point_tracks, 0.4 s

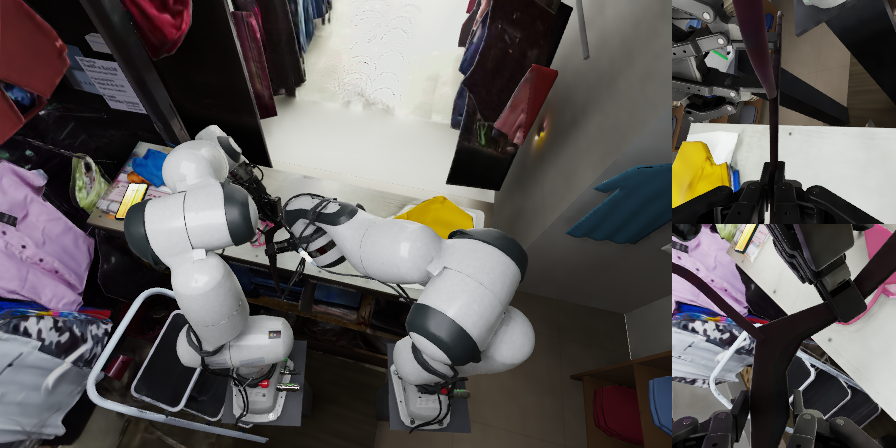R -188 82 1100, -73 28 62, 63 -7 77, 40. L -180 2 1163, 55 76 34, -75 28 60, 7. Camera 1184, -1 -50 -87
0: (300.2, 241.1, 1.026)
1: (265.8, 252.5, 1.077)
2: (281.0, 250.1, 1.124)
10: (256.0, 194.9, 1.122)
11: (276.8, 225.7, 1.171)
12: (282.4, 223.4, 1.155)

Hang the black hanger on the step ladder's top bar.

0: (300.2, 241.3, 1.026)
1: (264.6, 252.8, 1.074)
2: (282.2, 250.0, 1.127)
10: (256.0, 194.9, 1.122)
11: (277.5, 225.4, 1.169)
12: (281.6, 223.7, 1.157)
